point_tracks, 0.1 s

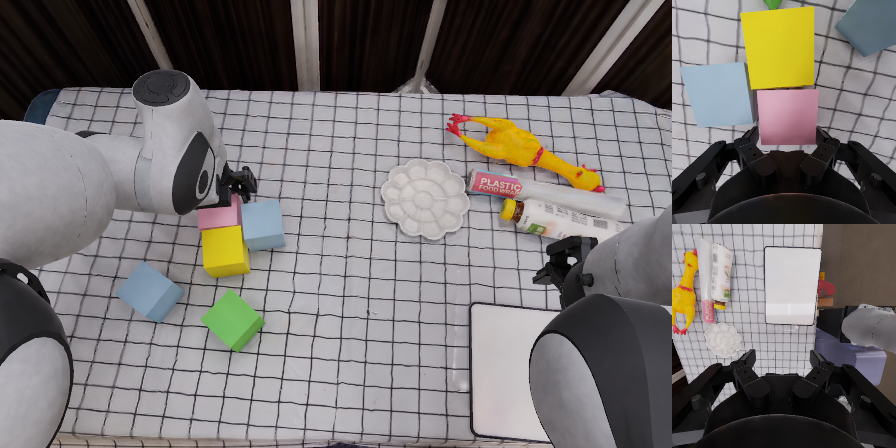R 242 110 518, -3 37 93, -7 93 -37, 85. L -218 -47 858, -1 37 93, -100 8 -5, 85. Camera 831, 2 -37 -93
0: (608.7, 297.2, 0.407)
1: (542.1, 275.4, 0.538)
2: (551.3, 367.3, 0.499)
10: (205.1, 168.7, 0.746)
11: (193.4, 201.7, 0.855)
12: (249.0, 197.4, 0.860)

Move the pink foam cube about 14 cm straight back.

10: (205.0, 168.7, 0.748)
11: (204.0, 200.7, 0.858)
12: (238.4, 198.1, 0.861)
